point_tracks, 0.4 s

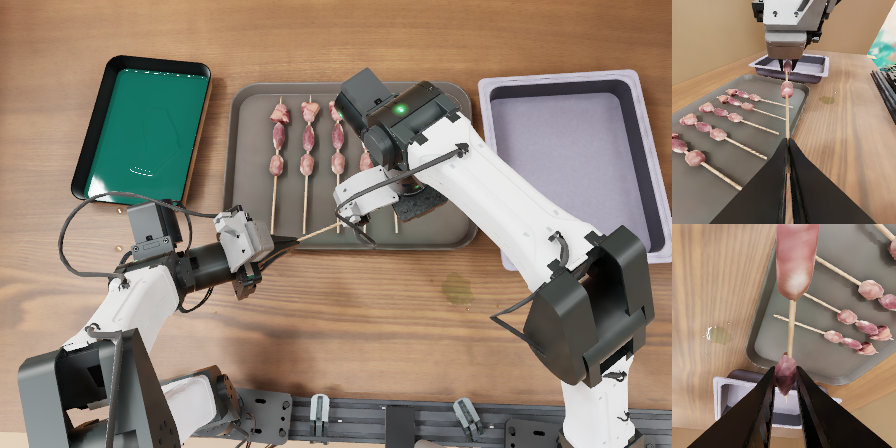R 106 -42 806, 16 23 96, -40 -87 28, 22. L -67 29 810, 89 -24 39, 37 88 -31, 3. Camera 880, -4 -30 -95
0: (407.1, 166.8, 0.691)
1: (417.2, 207.3, 0.800)
2: (404.2, 181.8, 0.812)
10: (206.6, 267.1, 0.764)
11: (292.0, 251.5, 0.807)
12: (286.5, 237.4, 0.814)

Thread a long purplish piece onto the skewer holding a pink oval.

0: (397.4, 173.4, 0.689)
1: (399.2, 213.6, 0.799)
2: (389.5, 195.4, 0.808)
10: (208.3, 267.0, 0.763)
11: (293.5, 251.4, 0.806)
12: (288.9, 238.8, 0.812)
